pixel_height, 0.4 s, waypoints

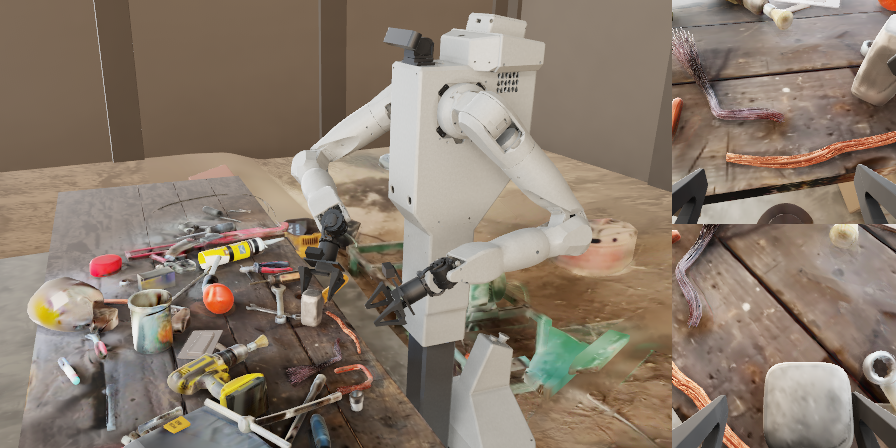R -53 784 1591, -24 75 -62, -93 1 37, 73. L 98 791 1495, -87 47 -16, -18 0 98, 89. Camera 871, 0 34 94, 100 0 0

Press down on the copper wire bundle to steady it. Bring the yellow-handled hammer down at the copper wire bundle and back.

R320281107506503499517 L374313080500499500501
